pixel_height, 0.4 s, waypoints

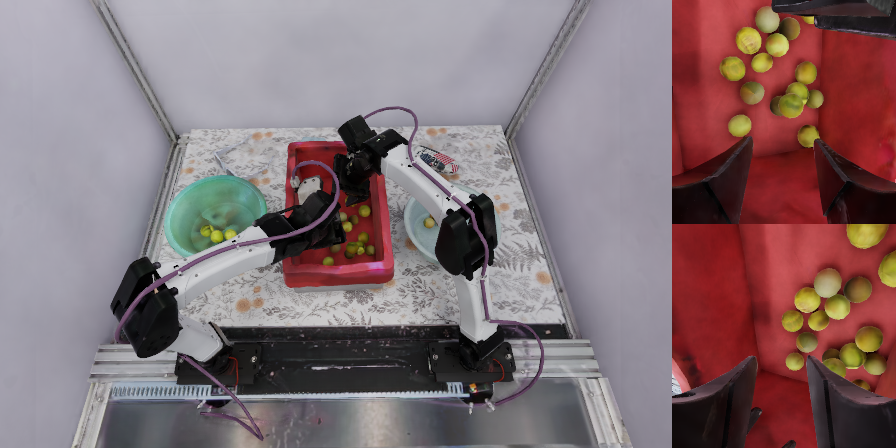R 6 792 540, -36 90 26, 93 38 0, 43. L -16 791 434, 27 72 63, 93 -37 2, 50. Camera 956, -1 86 50, 100 1 0

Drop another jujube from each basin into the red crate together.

R345193186502499501501 L325229185500500500501
